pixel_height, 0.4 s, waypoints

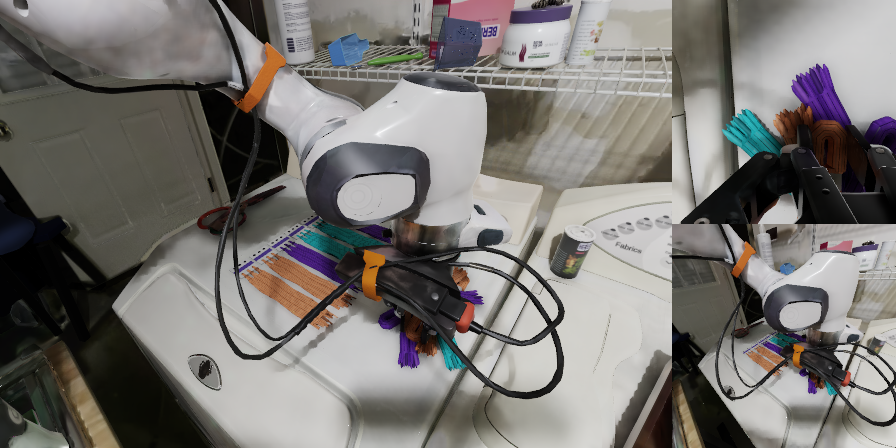R 85 414 316, -1 100 1, -78 -1 62, 31. Camera 446, -5 57 82, 100 8 0

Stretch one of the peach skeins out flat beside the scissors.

R420317051500500500469
